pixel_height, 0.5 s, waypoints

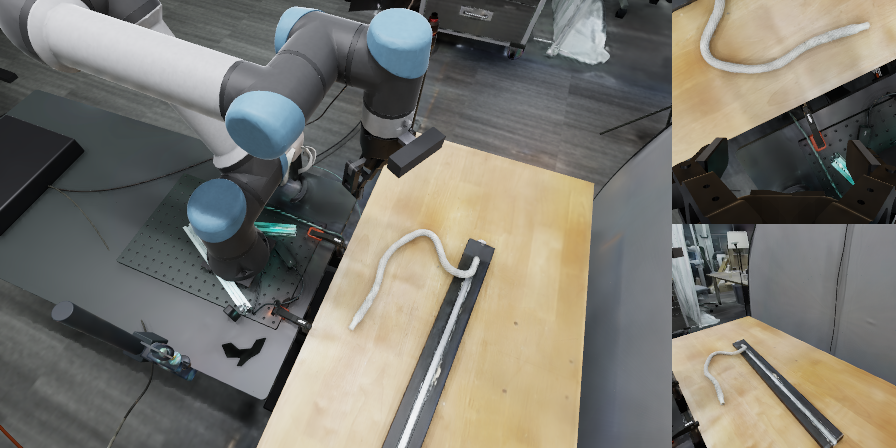R 77 536 413, 0 100 3, -77 2 -63, 85. Camera 845, 0 86 51, 100 0 0

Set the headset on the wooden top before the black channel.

R319124265505453508500
